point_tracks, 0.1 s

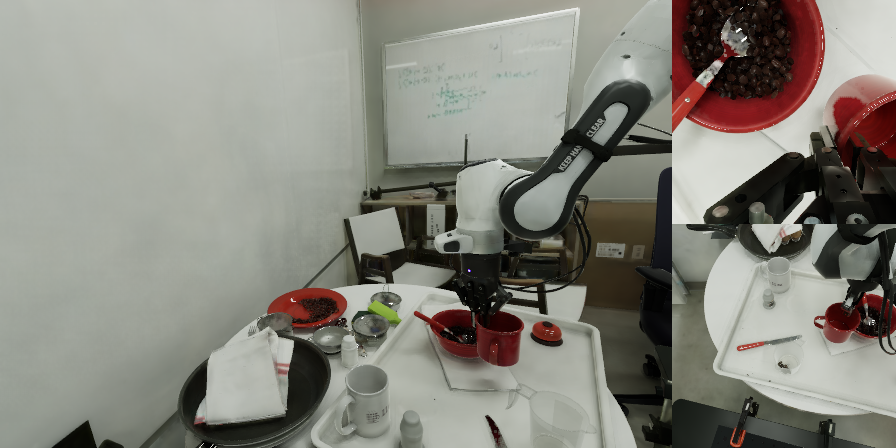R 311 212 700, 9 97 21, 57 12 -81, 8. Camera 534, -7 -97 -25
0: (480.2, 269.7, 0.675)
1: (474.2, 319.9, 0.711)
2: (486.2, 324.6, 0.688)

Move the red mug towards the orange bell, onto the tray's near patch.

0: (504.0, 264.3, 0.661)
1: (495.6, 315.5, 0.698)
2: (505.5, 318.7, 0.683)
